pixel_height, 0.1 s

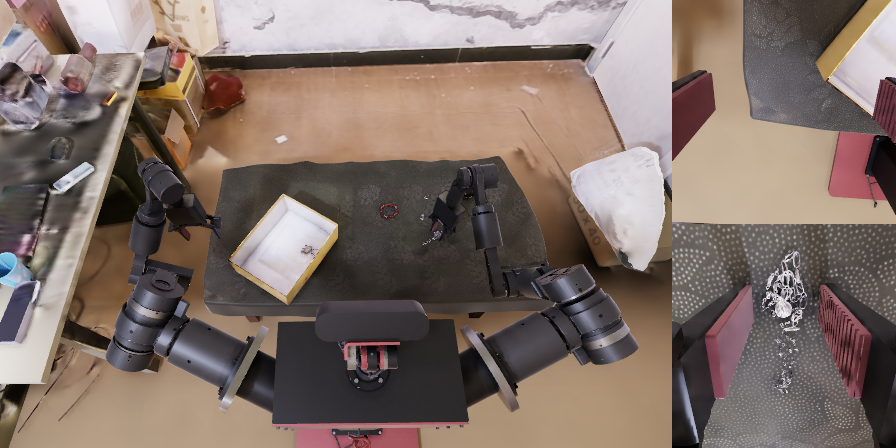R 348 1303 667, 0 100 2, 58 1 -82, 38. L -433 1082 548, 2 100 2, 100 -2 5, 86. Camera 1327, -2 88 48, 100 2 0

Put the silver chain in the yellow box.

R438234016500500500502 L204237245
